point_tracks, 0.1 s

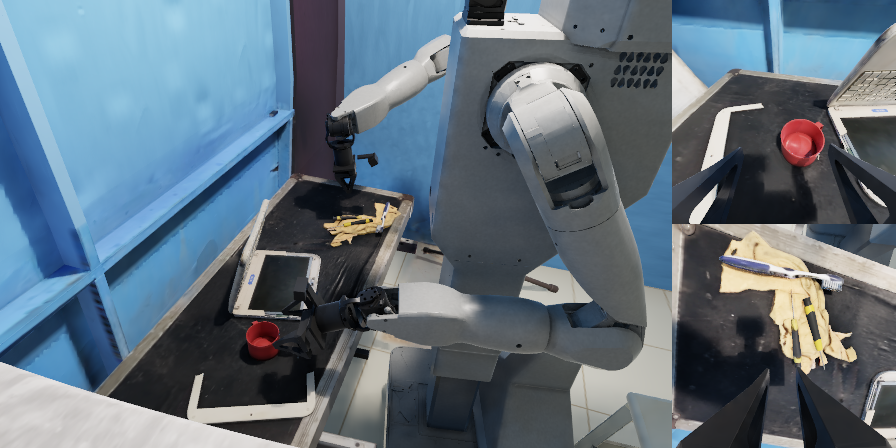R 39 -115 1413, 15 83 54, -6 55 -83, 28. L -112 221 942, -91 26 32, 12 -56 82, 89. Camera 824, 0 -83 -56
0: (342.8, 153.4, 1.349)
1: (348.6, 184.2, 1.433)
2: (347.9, 191.5, 1.393)
10: (334.5, 316.6, 0.904)
11: (288.5, 309.3, 0.986)
12: (277.2, 348.2, 0.897)

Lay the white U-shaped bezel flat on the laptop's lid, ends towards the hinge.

0: (342.1, 148.1, 1.349)
1: (347.6, 178.9, 1.436)
2: (346.6, 186.5, 1.395)
